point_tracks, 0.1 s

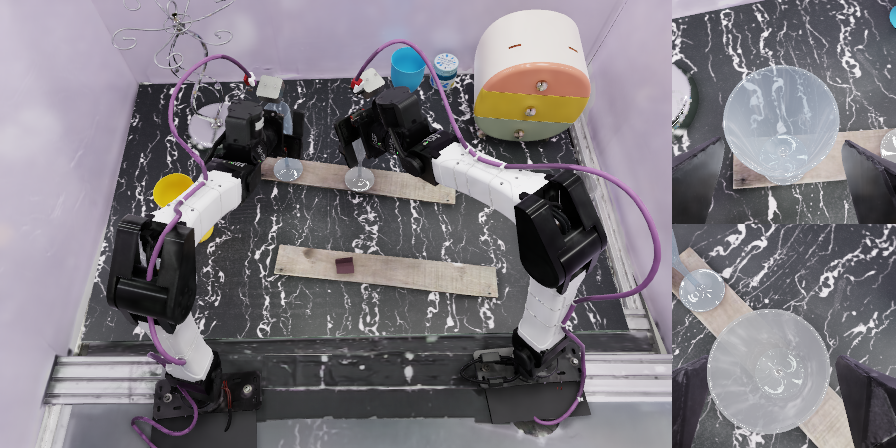R 49 -181 1000, -49 -39 78, 81 -52 26, 91. L -121 -196 1017, 23 -60 76, 97 20 -14, 90. Camera 962, -3 -47 -88
0: (394.0, 152.1, 0.906)
1: (337.9, 149.3, 0.986)
2: (381.0, 123.6, 1.014)
10: (258.2, 159.3, 0.925)
11: (303.6, 135.0, 1.009)
12: (253.5, 126.0, 1.024)

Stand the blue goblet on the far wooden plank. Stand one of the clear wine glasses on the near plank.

0: (394.5, 152.6, 0.906)
1: (338.5, 150.2, 0.986)
2: (381.6, 124.3, 1.014)
10: (258.2, 161.1, 0.925)
11: (303.8, 137.5, 1.010)
12: (253.2, 128.3, 1.025)
